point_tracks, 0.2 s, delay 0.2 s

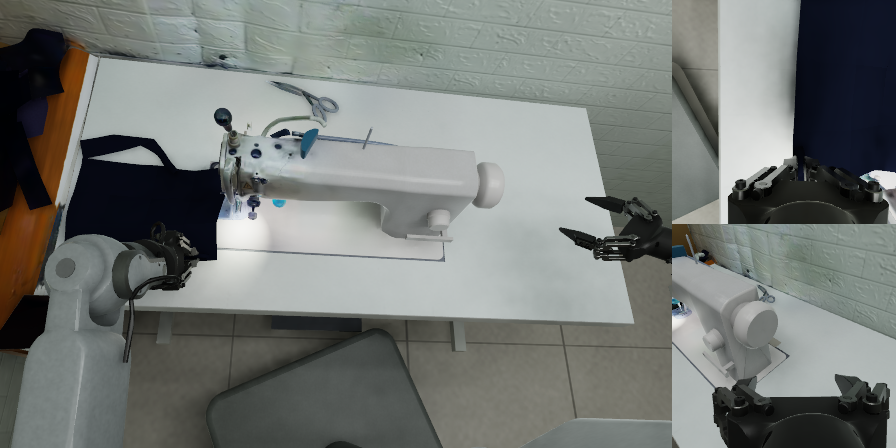R 411 -17 799, -66 -34 67, 70 -60 39, 89. L -248 58 829, 9 1 100, -5 -100 2, 9. Camera 865, 15 -36 -92
0: (654.2, 240.1, 0.719)
1: (559.5, 233.6, 0.778)
2: (591.5, 196.1, 0.821)
10: (165.1, 261.4, 0.710)
11: (195.7, 248.7, 0.829)
12: (196.5, 265.1, 0.829)

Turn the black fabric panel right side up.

10: (177.8, 266.5, 0.726)
11: (201.9, 257.8, 0.846)
12: (201.7, 268.9, 0.845)
